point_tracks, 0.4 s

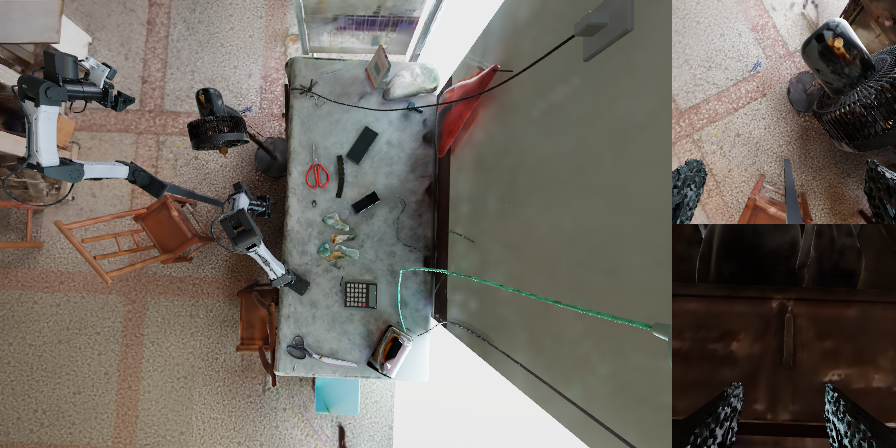R -300 -75 1372, 50 7 86, 4 -100 6, 50. L -769 -467 1006, 27 -35 90, 84 53 -4, 94. Camera 1540, 0 -5 -100
0: (256.1, 205.5, 1.269)
1: (274.1, 215.9, 1.370)
2: (274.9, 201.6, 1.374)
10: (85.4, 91.0, 0.898)
11: (134.2, 101.7, 1.003)
12: (108.4, 85.3, 1.008)

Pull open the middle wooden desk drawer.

0: (262.8, 205.9, 1.305)
1: (279.9, 214.9, 1.406)
2: (280.5, 203.0, 1.410)
